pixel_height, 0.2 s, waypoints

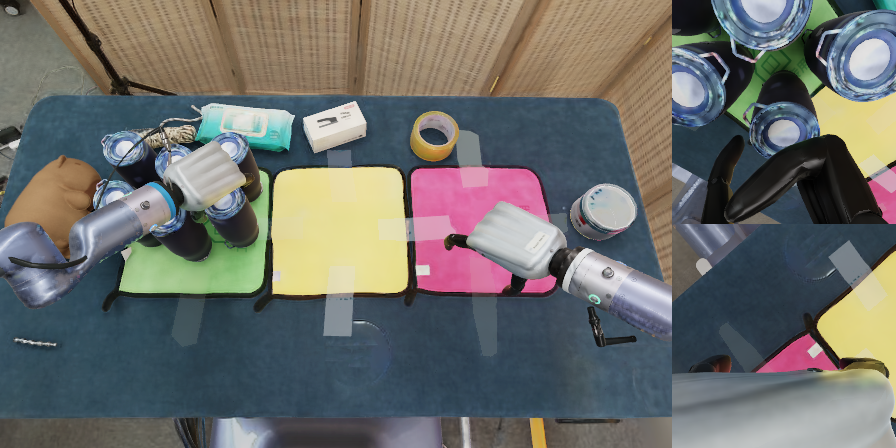R 219 635 170, -16 97 -19, -76 0 65, 94, tips -11 77 136, -19 155 142, -27 81 91, -40 84 74, -56 80 64. L -193 676 300, 10 99 -10, 72 0 70, 79, tips 21 79 134, 33 144 144, 34 79 85, 49 83 74, 61 81 59. Camera 865, 0 94 35, 100 0 0

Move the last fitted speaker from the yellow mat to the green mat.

R480267230500500500506t500500500i500500500 L214200210499501499507t500500500i500500500
